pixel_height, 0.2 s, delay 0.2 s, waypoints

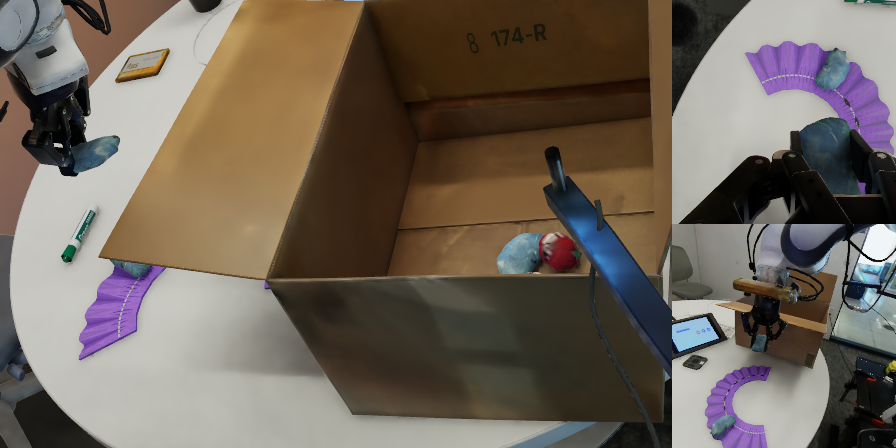R -576 579 831, -32 95 4, 19 2 98, 38. Camera 871, -26 67 69, 93 36 0

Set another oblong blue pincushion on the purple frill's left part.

R071174263502501502462
